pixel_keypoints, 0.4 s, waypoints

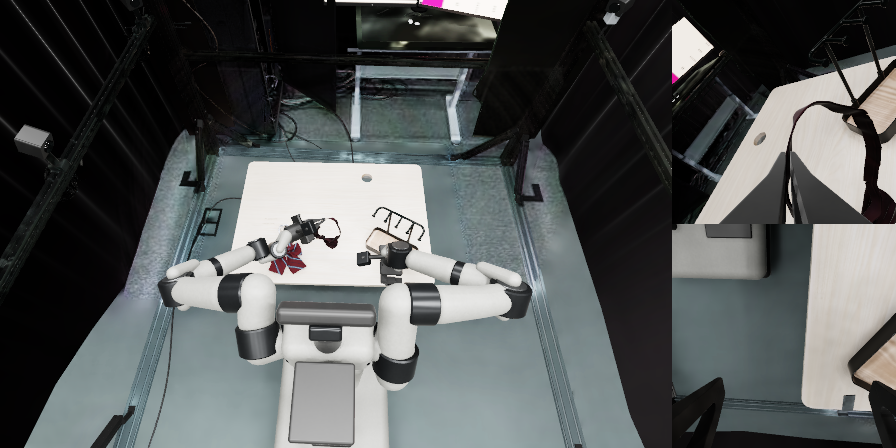R 175 160 1214, 0 54 84, 3 -84 54, 89. L -49 -13 1246, 82 -37 43, 38 92 8, 3. Camera 1287, 0 -52 -85

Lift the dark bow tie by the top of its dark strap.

L450526469482505464481500465
